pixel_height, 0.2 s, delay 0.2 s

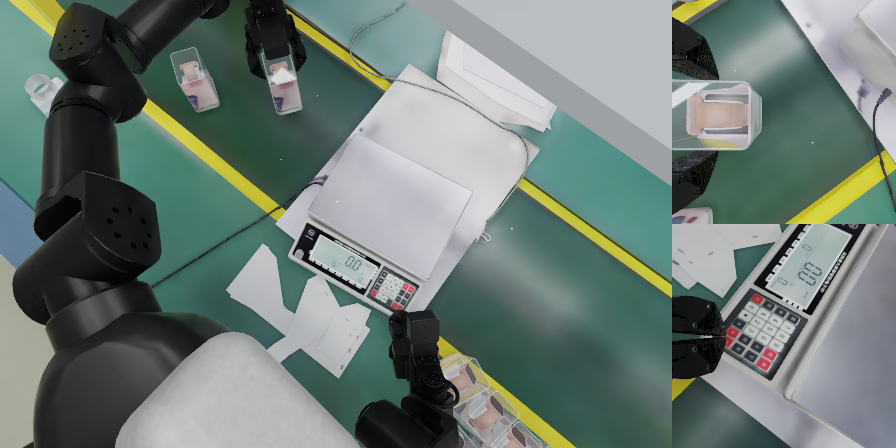R 135 938 16, -7 82 56, 100 1 10, 0. L -125 873 546, 5 98 -17, -96 0 -27, 67. Camera 1008, 0 98 22, 100 0 0

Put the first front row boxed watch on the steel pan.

R411347146512523498549 L296091208501500501473
